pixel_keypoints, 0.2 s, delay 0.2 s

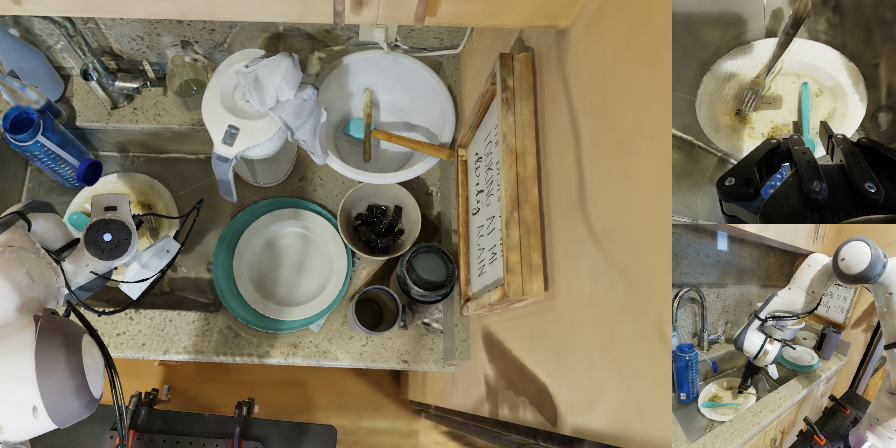R -466 42 1203, -31 6 95, -62 74 -25, 27. Camera 1276, 1 -27 -96

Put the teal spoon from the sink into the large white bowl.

R271524518284512517268541517
